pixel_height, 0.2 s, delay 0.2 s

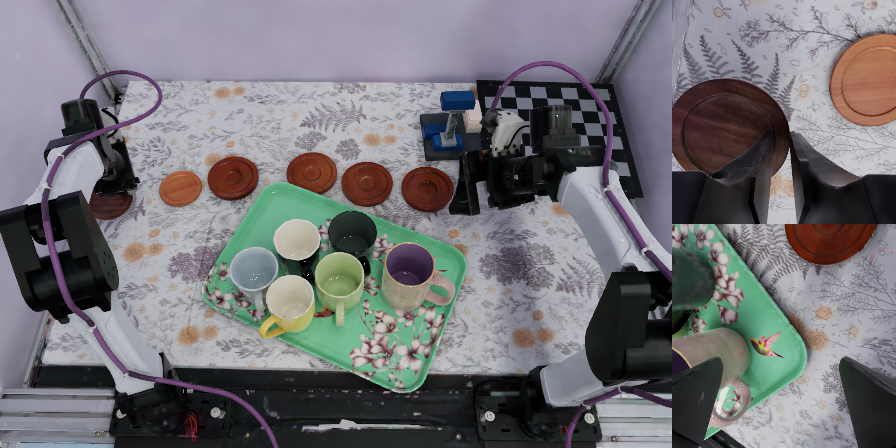R 223 792 510, -50 75 44, 86 33 40, 89. L -434 863 597, -16 86 49, 96 2 29, 11. Camera 948, -2 86 51, 100 2 0

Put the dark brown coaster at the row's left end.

R473201156500500500500 L133168073499480498489
